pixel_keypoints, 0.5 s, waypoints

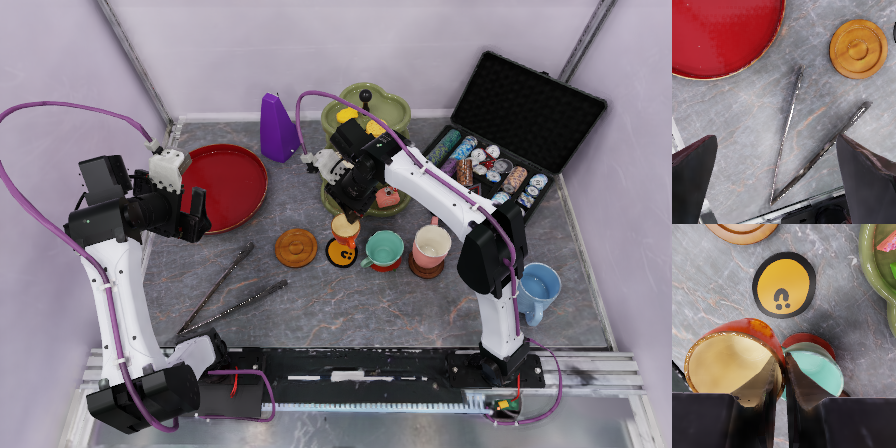R 31 -17 923, -37 39 84, 49 -69 54, 6. L -293 -15 805, 27 -23 93, 94 29 -20, 87. Camera 954, -3 -49 -87

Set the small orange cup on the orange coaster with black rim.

R530476576507507574511498568 L309511500377501499329476501
